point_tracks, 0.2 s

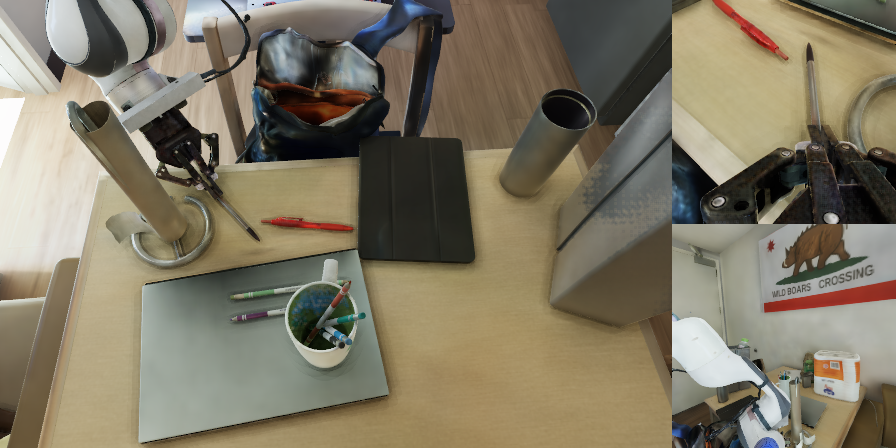R -216 -58 763, 53 79 32, -73 61 -30, 7. Camera 667, -1 -45 -89
0: (169.8, 133.3, 0.725)
1: (220.2, 186.6, 0.767)
2: (207.8, 195.6, 0.759)

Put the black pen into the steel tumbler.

0: (158.9, 110.6, 0.678)
1: (211.5, 169.8, 0.718)
2: (201.7, 176.8, 0.712)
